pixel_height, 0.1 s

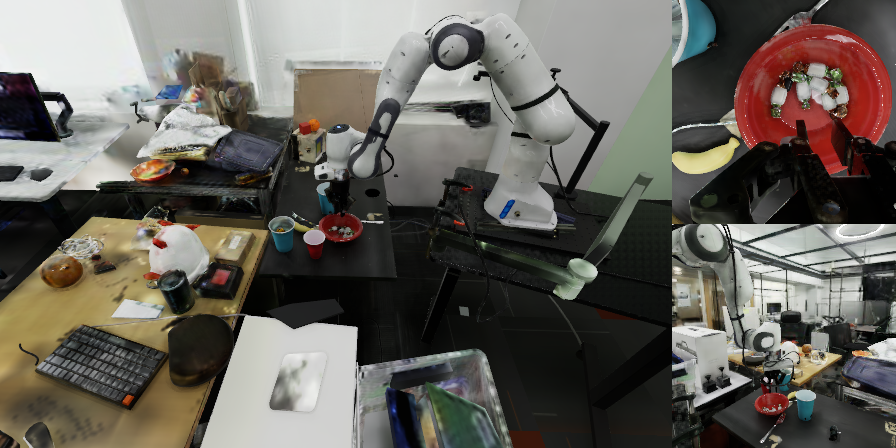R 17 808 1030, 2 100 1, 76 -1 -65, 23. Camera 926, 0 64 76, 100 0 0

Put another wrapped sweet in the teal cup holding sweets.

R339217099499492501501
